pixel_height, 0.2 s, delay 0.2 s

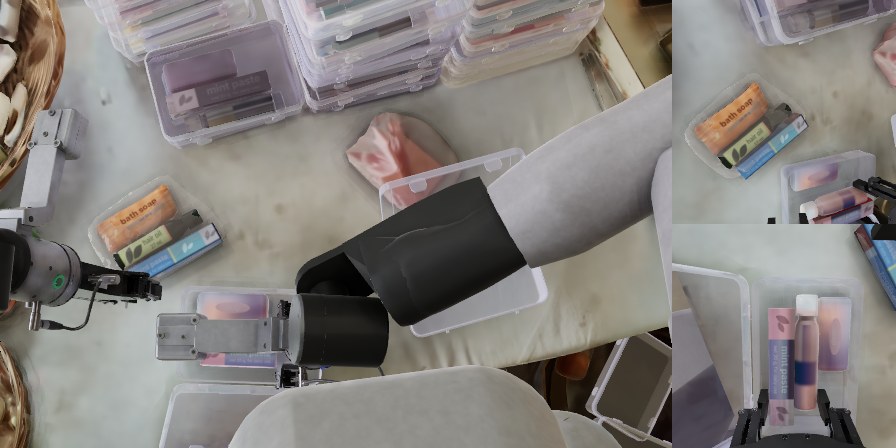R -58 1091 72, -21 98 1, 4 0 100, 47. L -204 1041 125, 37 93 -1, 93 -37 -4, 22. Camera 1142, 0 98 19, 100 0 0

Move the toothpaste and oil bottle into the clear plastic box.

R326326071500493500454 L152310086501500515501
